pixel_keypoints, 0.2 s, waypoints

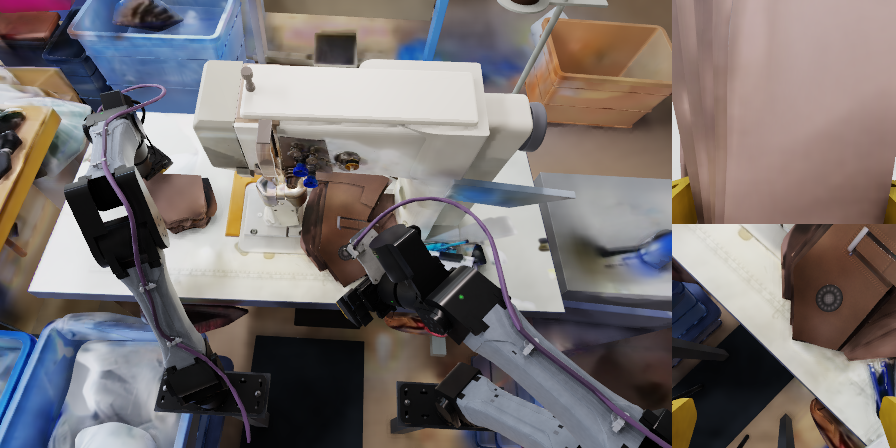R 56 101 729, -40 3 92, 74 -58 34, 93. L -442 -99 950, -26 32 91, 62 -67 42, 78. Camera 864, 2 -49 -87

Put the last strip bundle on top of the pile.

R569597500508617499555555501 L300402502328415505289461498
